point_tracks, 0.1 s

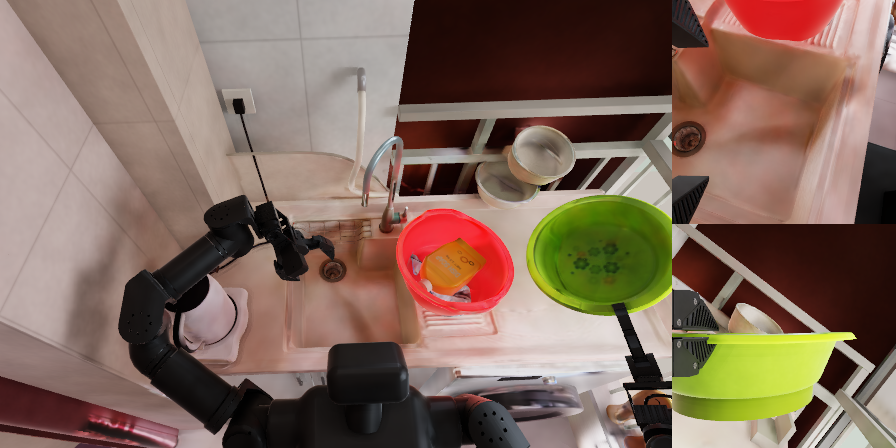R 727 217 951, 4 -83 56, 61 46 64, 5. L -51 128 1048, 45 47 76, -83 53 17, 108. Camera 1366, -2 -56 -83
0: (639.2, 357.0, 0.884)
1: (619.1, 307.2, 0.943)
2: (620.3, 310.3, 0.959)
10: (295.3, 251.7, 0.957)
11: (299.4, 280.6, 1.059)
12: (336.7, 257.7, 1.038)

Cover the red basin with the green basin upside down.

0: (647.3, 351.7, 0.859)
1: (622.8, 301.5, 0.920)
2: (626.9, 303.0, 0.929)
10: (295.3, 251.6, 0.957)
11: (299.4, 280.6, 1.059)
12: (336.7, 257.7, 1.037)
